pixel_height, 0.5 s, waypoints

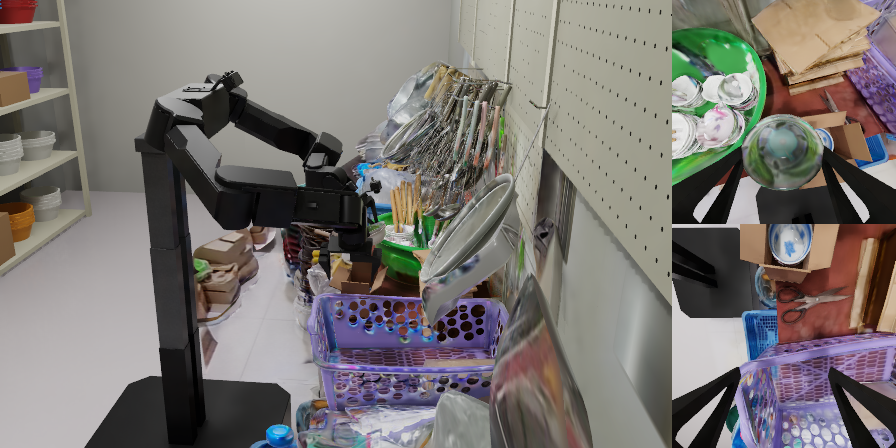R 35 665 1460, 2 99 17, 99 0 -11, 99. L 96 648 1742, 60 77 -22, -35 1 -93, 82. Camera 853, 0 34 94, 100 0 0

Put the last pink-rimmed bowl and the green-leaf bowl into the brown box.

R351276187500500500501 L364243187493487478493
